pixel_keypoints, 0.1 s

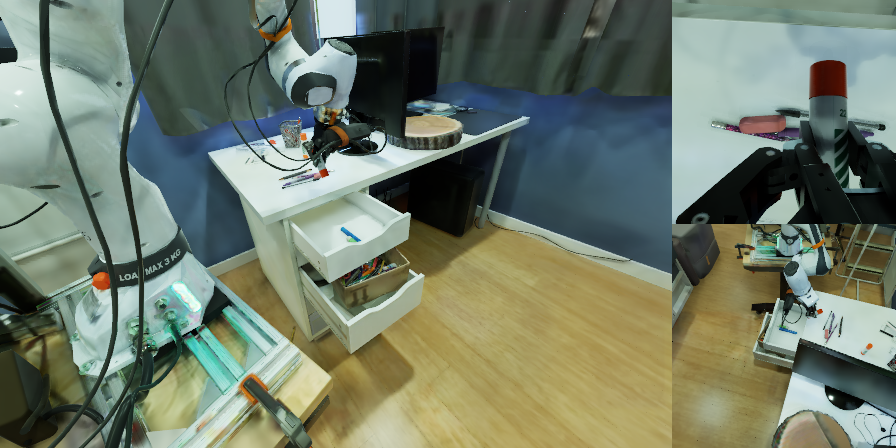R -54 -201 879, -21 56 80, -80 37 -46, 27. Camera 431, -7 -82 -57

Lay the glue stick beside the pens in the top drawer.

R487366453487418441481421454
